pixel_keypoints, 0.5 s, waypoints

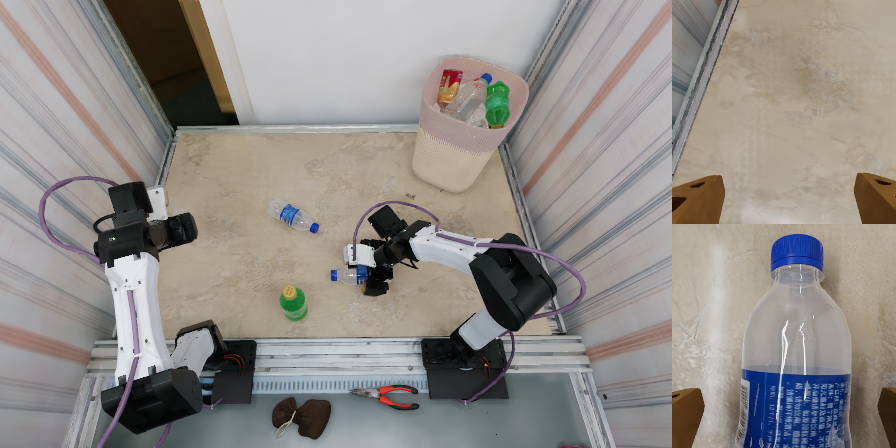R 74 130 979, -48 46 75, -5 -86 50, 86. L -373 16 828, -16 -6 98, 95 -27 14, 63. Camera 962, -1 -49 -87

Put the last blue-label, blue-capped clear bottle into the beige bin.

R553549513529597520527551510 L319518500356503501315519499
